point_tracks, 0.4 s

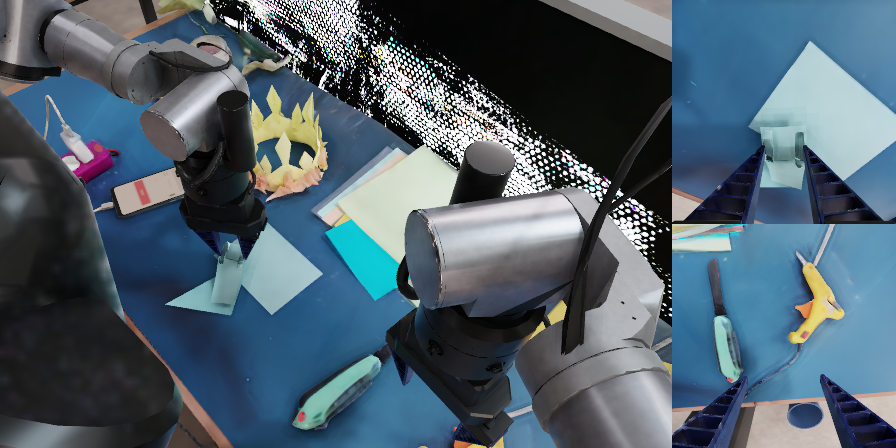R 104 195 568, 1 60 80, 64 62 -46, 74. L -161 43 822, 0 60 80, 98 14 -10, 39. Camera 720, 0 -60 -80
0: (451.4, 361.6, 0.472)
1: (402.4, 372.1, 0.590)
2: (465.4, 439.5, 0.547)
10: (219.4, 203.1, 0.726)
11: (251.1, 254.5, 0.819)
12: (214.5, 248.9, 0.825)

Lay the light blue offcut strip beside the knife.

0: (451.3, 361.7, 0.472)
1: (402.1, 372.1, 0.590)
2: (465.2, 439.6, 0.547)
10: (205.8, 194.1, 0.664)
11: (240.8, 250.6, 0.757)
12: (204.8, 245.1, 0.763)
